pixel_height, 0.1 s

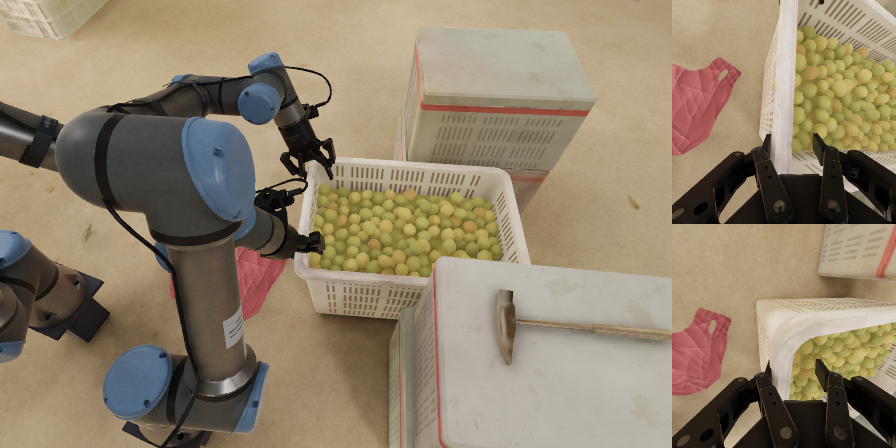R -40 789 696, 37 88 -30, 92 -39 0, 57. L -62 787 473, 37 87 31, 92 -39 0, 56. Camera 1073, 0 82 57, 100 0 0

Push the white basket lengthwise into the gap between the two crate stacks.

R320179284500500500499 L309252288500500500501
